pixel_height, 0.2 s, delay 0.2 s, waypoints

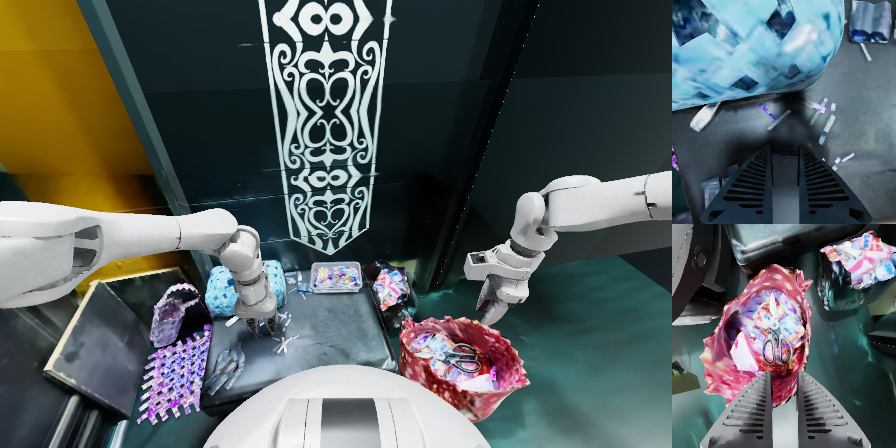R 394 630 413, 0 100 0, 13 0 99, 34. L -205 741 427, 0 100 -1, 100 0 4, 35. Base. Camera 972, 0 62 78, 100 0 0

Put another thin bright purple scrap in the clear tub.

R484314340500500500502 L264329243501500499498 B500500501
